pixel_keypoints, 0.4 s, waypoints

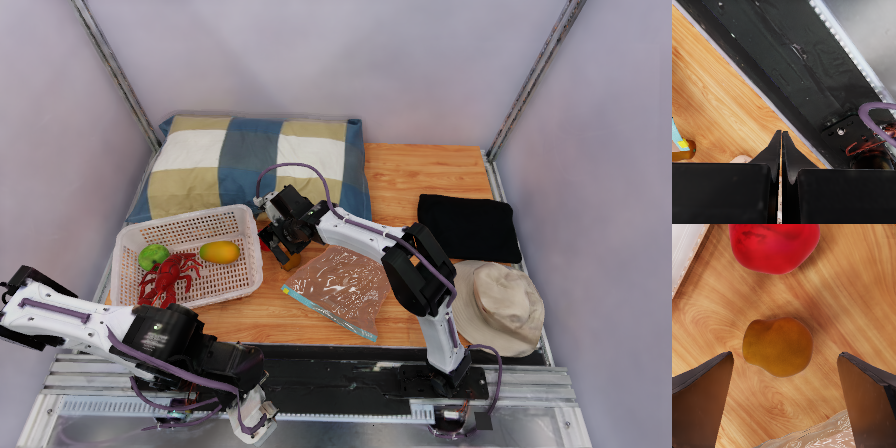R -124 62 956, -47 19 87, 64 -61 47, 80. L -159 280 671, 35 59 73, -68 69 -23, 0. Camera 919, 2 -54 -84

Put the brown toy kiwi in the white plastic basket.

R471531524440559518463527518 L377692500
